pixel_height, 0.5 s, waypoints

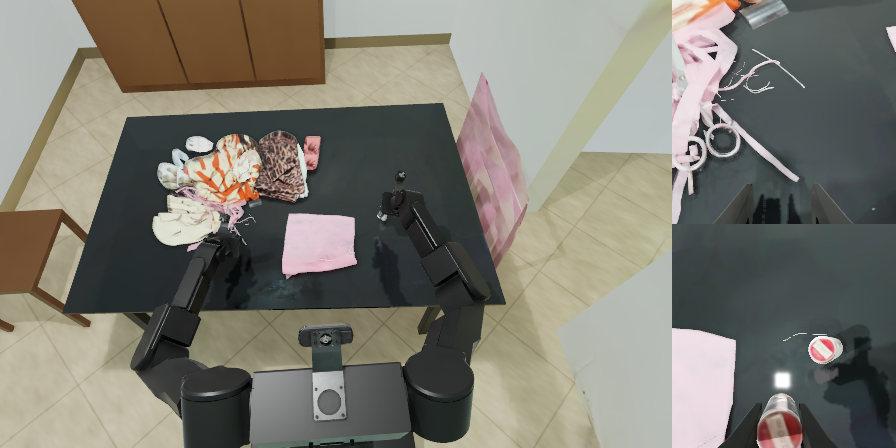R 164 1090 778, -31 84 44, 94 33 3, 18. L -340 1134 686, 20 67 71, 97 -4 -24, 29. Camera 1211, 0 84 55, 100 0 0

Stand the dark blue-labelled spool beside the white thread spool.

R399207096515500468494 L217244062492474506494
